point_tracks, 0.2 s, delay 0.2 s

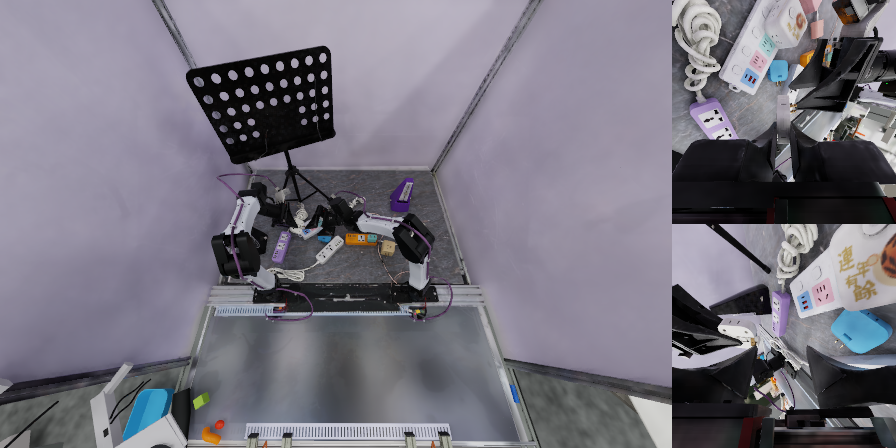R -103 25 923, -80 10 60, 58 41 71, 80. L -186 4 882, 69 21 69, 72 -12 -69, 16. Camera 941, -1 -48 -88
0: (334.2, 227.0, 0.851)
1: (306.5, 225.0, 0.888)
2: (320.6, 233.3, 0.958)
10: (269.2, 218.6, 0.800)
11: (296.5, 224.4, 0.870)
12: (291.9, 225.3, 0.894)

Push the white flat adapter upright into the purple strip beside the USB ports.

0: (333.3, 227.9, 0.863)
1: (306.1, 225.8, 0.900)
2: (320.0, 233.8, 0.970)
10: (268.9, 218.6, 0.799)
11: (295.6, 224.6, 0.872)
12: (292.9, 225.2, 0.887)
